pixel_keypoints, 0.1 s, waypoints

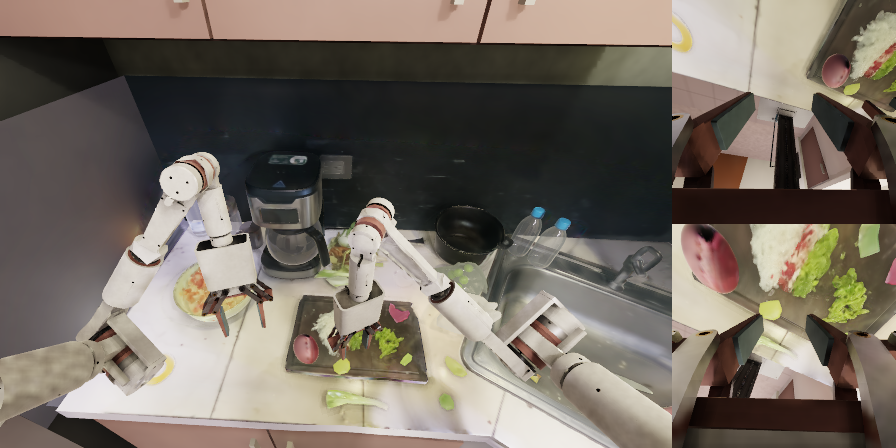R 39 266 621, -1 77 64, 91 -26 32, 49. L -179 202 568, 7 90 42, 96 -17 21, 63. Base. Camera 843, 0 -77 -64

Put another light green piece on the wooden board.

R531633488512694484541669494 L396577499433645501387661499 B500500500
